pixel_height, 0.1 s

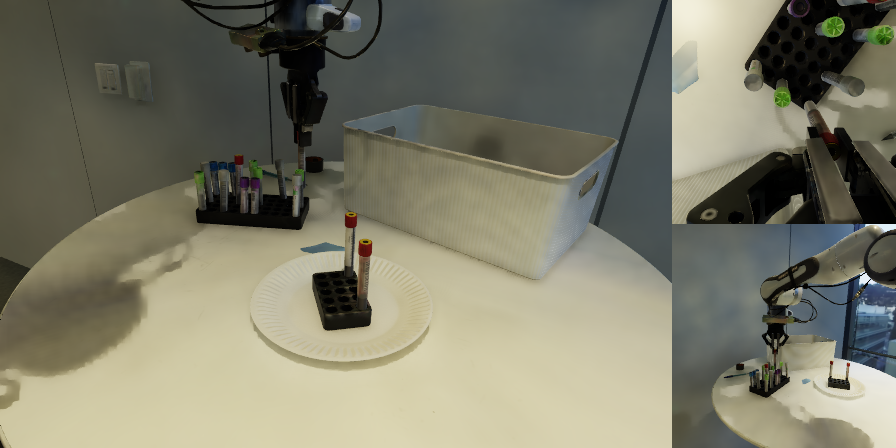R -52 209 770, -1 100 0, -48 0 88, 15. Camera 346, 1 44 90, 100 -3 0

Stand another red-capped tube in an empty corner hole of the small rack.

R303105194498500501485
